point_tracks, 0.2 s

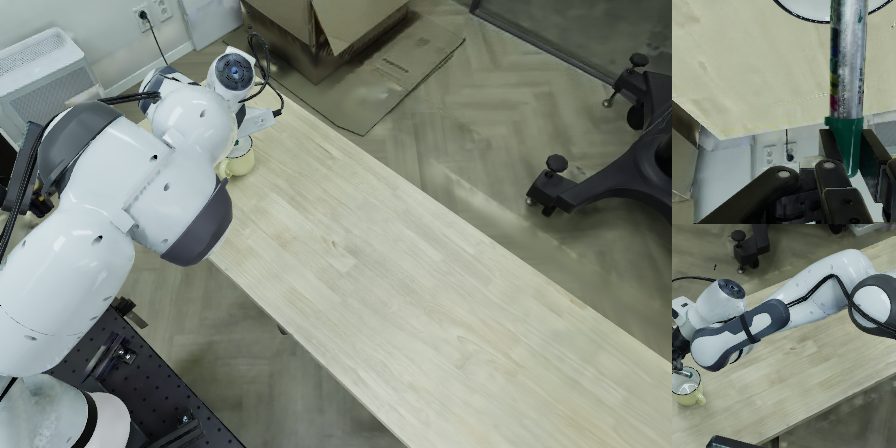R -284 -292 1168, -31 -6 95, -87 41 -25, 18. Camera 1038, 0 -52 -86
0: (224.6, 95.7, 1.054)
1: (227.7, 102.5, 1.173)
2: (213.4, 107.8, 1.163)

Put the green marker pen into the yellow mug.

0: (225.5, 98.7, 1.057)
1: (224.6, 105.3, 1.173)
2: (217.0, 108.1, 1.168)
